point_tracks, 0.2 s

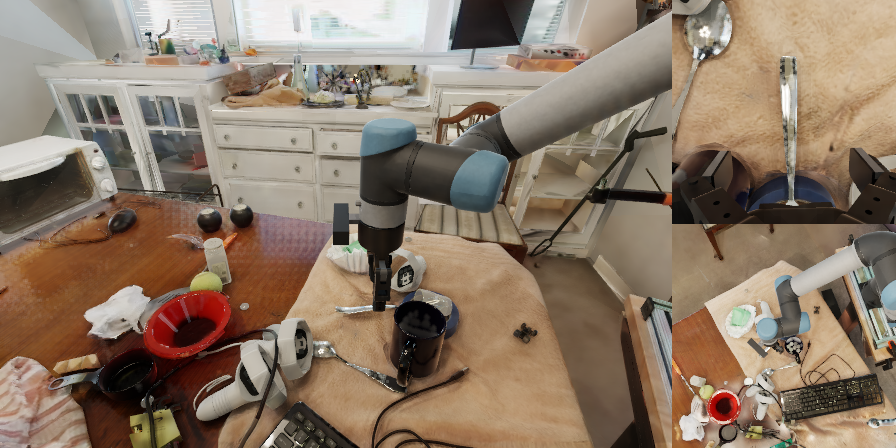R 75 121 602, 1 85 52, 1 -52 85, 85. Camera 502, -1 -85 -52
0: (380.4, 234.9, 0.539)
1: (379.2, 310.4, 0.557)
2: (374.0, 270.9, 0.646)

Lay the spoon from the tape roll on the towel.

0: (380.5, 237.6, 0.543)
1: (378.2, 304.0, 0.577)
2: (374.9, 279.6, 0.633)
